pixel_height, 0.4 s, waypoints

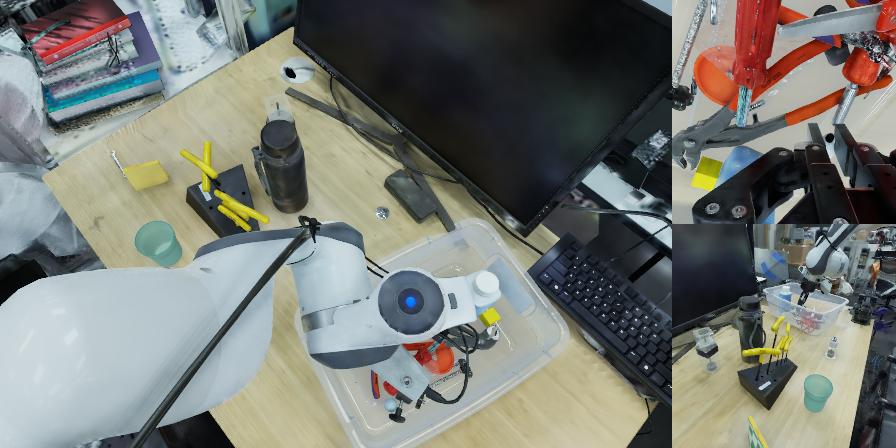R 138 780 206, 16 96 21, -80 1 60, 15. Camera 854, 0 89 45, 100 0 0

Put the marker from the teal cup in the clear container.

R412316067501499500485
